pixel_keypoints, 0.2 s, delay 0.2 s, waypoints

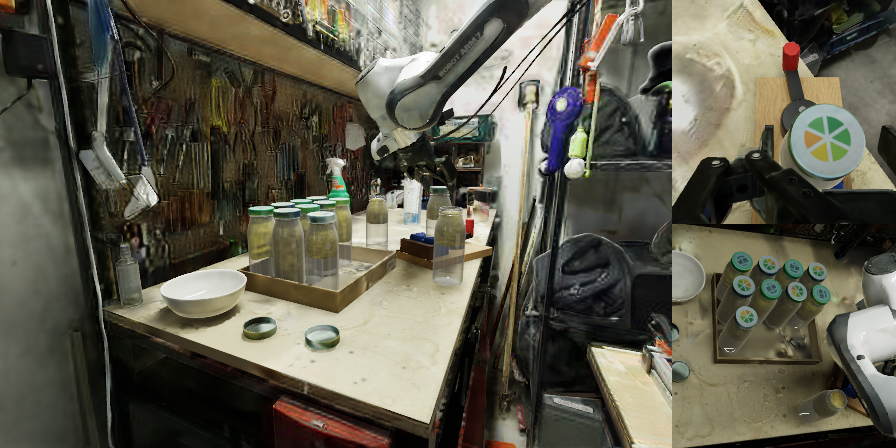R 265 -88 845, 59 65 48, 52 15 -84, 76. Camera 262, -1 -98 -19

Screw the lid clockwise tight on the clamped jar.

R595378512587444500622447500
